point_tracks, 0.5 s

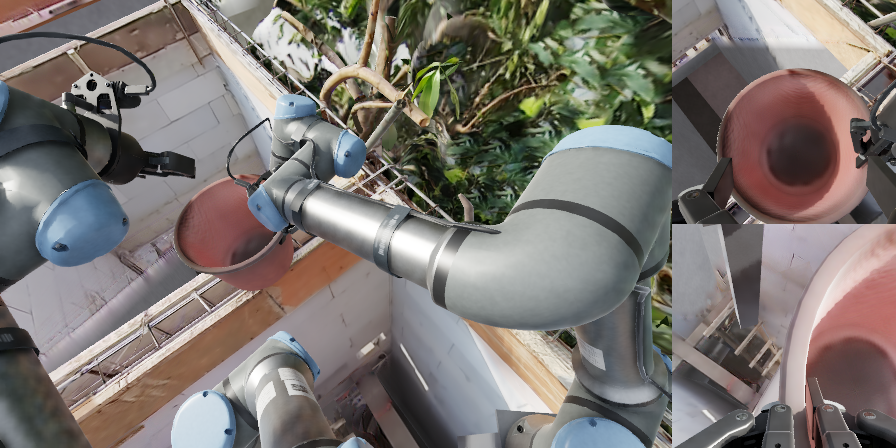R -133 31 812, -19 81 56, -92 -35 19, 11. L -292 -89 607, 13 3 99, 99 2 -13, 87. Camera 861, -13 -53 -84
0: (285.1, 193.3, 0.746)
1: (285.4, 239.6, 0.809)
2: (273.6, 234.9, 0.815)
10: (117.8, 158.3, 0.488)
11: (198.3, 172.9, 0.600)
12: (141.3, 173.1, 0.614)

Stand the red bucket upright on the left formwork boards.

0: (286.3, 195.2, 0.750)
1: (283.9, 240.2, 0.815)
2: (276.4, 237.2, 0.819)
